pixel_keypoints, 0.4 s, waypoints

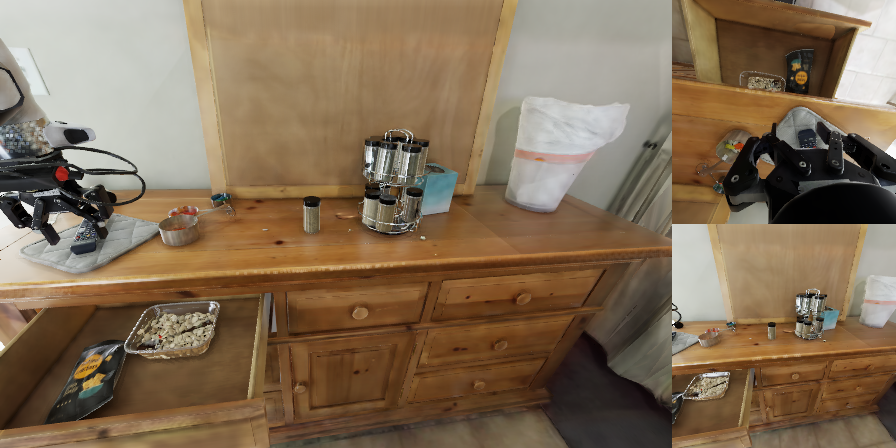R -490 26 519, -5 82 57, -95 13 -27, 73. Camera 369, 5 -88 -48

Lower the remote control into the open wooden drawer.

R219419619271495598219506587
